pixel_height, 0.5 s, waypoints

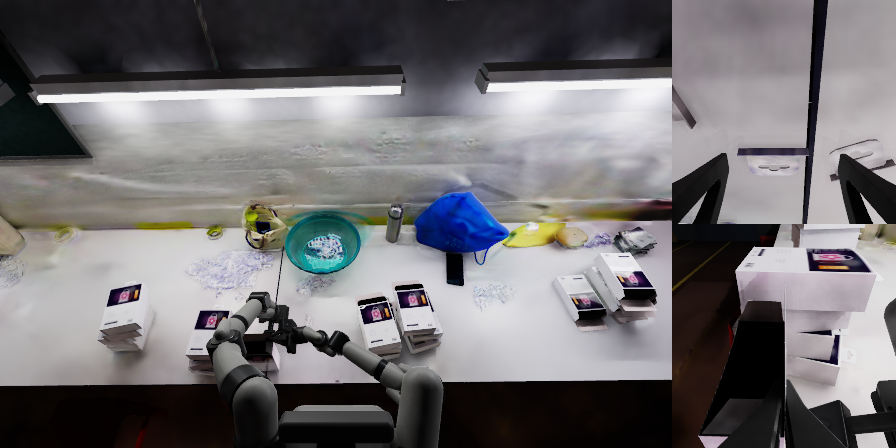R -264 1110 433, -98 20 -3, -3 0 100, 2. L -278 1256 575, 0 98 19, -100 -1 5, 68. Camera 1289, -2 76 65, 100 3 0

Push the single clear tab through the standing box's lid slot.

R270340176500500498498 L279319017502500498501
